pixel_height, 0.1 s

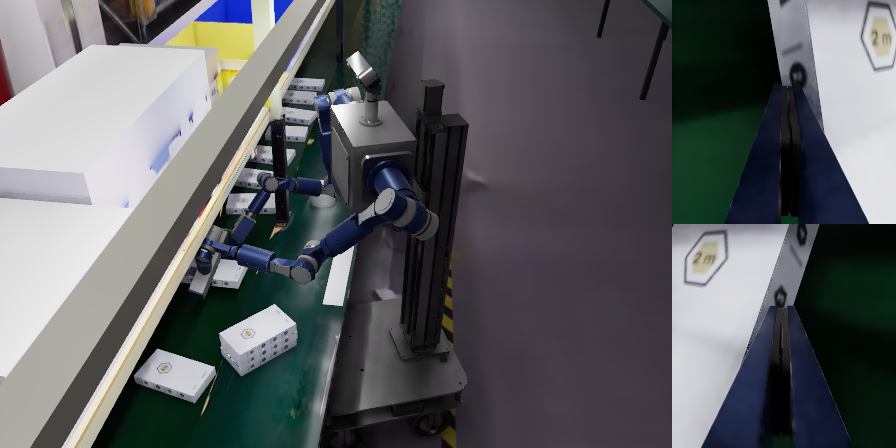R -387 1253 1622, -55 69 -46, -17 45 88, 0. L -412 1251 1492, -16 80 58, 30 -52 80, 0. Base. Camera 1305, 0 56 83, 100 0 0

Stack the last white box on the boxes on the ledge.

R221257062499500500500 L207281063501500500500 B500500500
